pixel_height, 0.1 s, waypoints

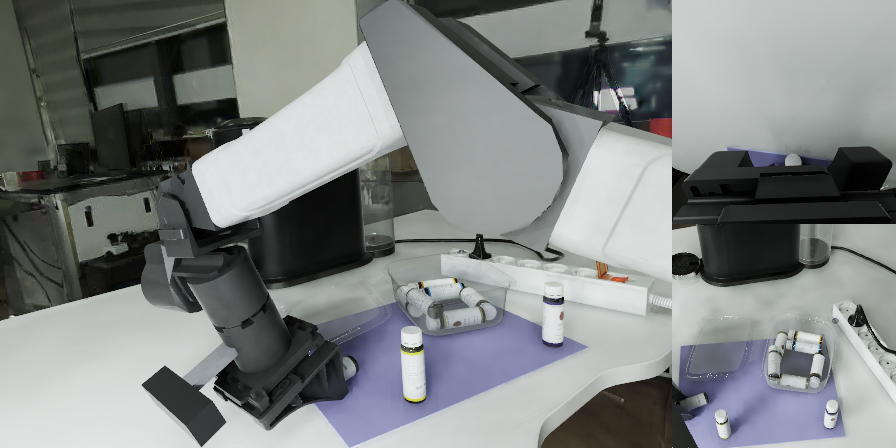R -35 277 445, 26 94 22, -69 2 72, 43. Camera 294, -2 22 97, 100 9 0

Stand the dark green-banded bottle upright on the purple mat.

R326379019500500501467
